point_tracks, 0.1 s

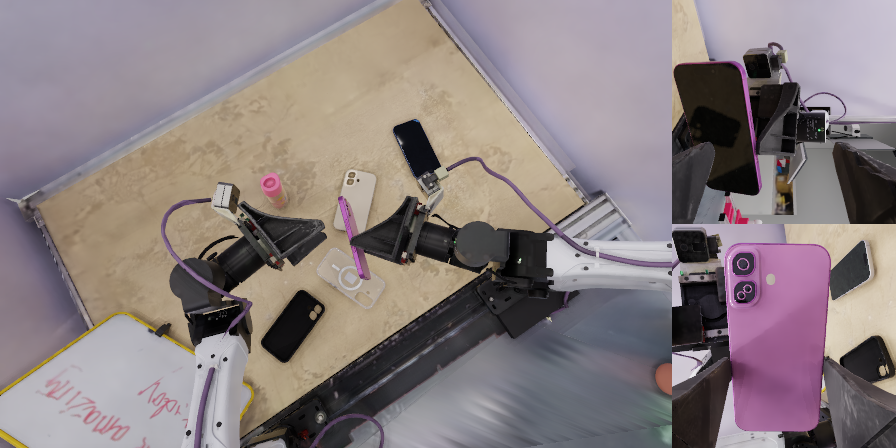R 48 31 628, -91 -28 32, 27 20 94, 71. L -33 10 580, 77 -62 13, 0 -20 -98, 90. Camera 837, 0 -20 -98
0: (432.5, 263.5, 0.590)
1: (358.1, 237.7, 0.585)
2: (368.7, 245.7, 0.671)
10: (254.9, 278.0, 0.565)
11: (312.9, 223.1, 0.526)
12: (317.0, 235.9, 0.634)

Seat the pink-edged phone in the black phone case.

0: (432.6, 263.4, 0.569)
1: (359.7, 237.1, 0.543)
2: (358.9, 244.5, 0.620)
10: (255.0, 278.1, 0.565)
11: (312.9, 223.1, 0.526)
12: (317.0, 235.9, 0.634)
